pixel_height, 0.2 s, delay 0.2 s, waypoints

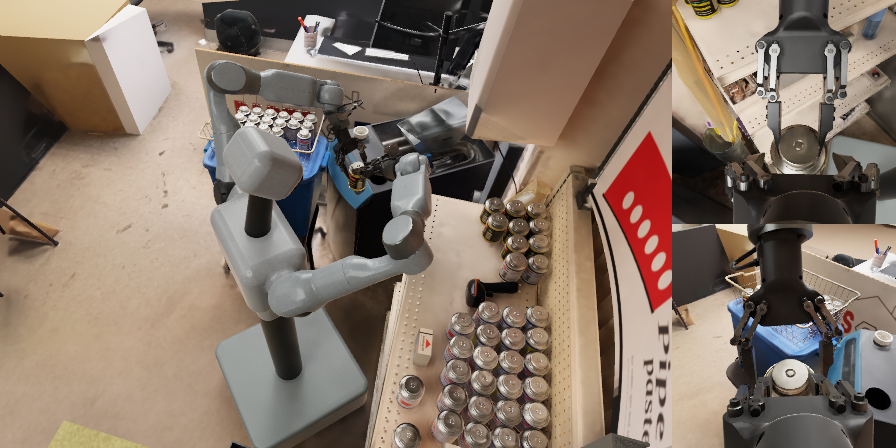R 81 1156 1127, -50 61 61, 77 1 63, 44. L 77 1180 1132, 37 84 -40, -74 1 -67, 86. Camera 1267, 0 80 60, 100 0 0

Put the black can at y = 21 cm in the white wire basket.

R359168111500500500456 L357171089500501501460
